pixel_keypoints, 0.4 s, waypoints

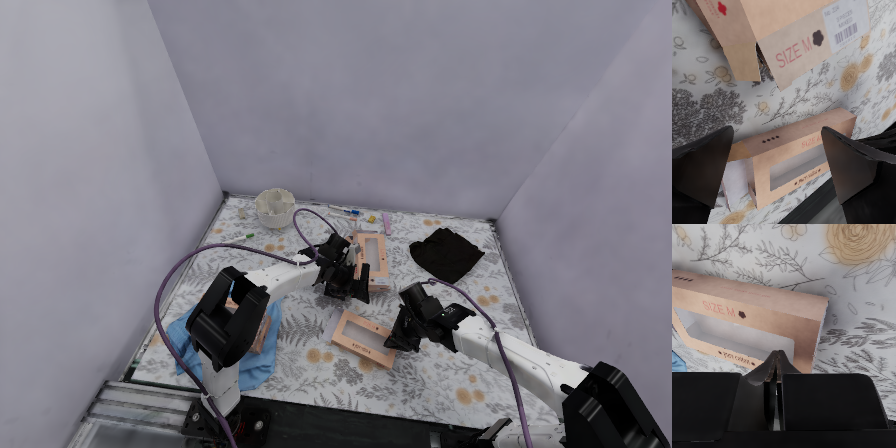R 143 323 731, -32 41 85, 84 54 5, 0. L 57 221 804, 56 43 71, 81 -8 -59, 85. Camera 805, 3 -66 -75

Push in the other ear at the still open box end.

R577678504552680504559686502 L492618461530633469503627465
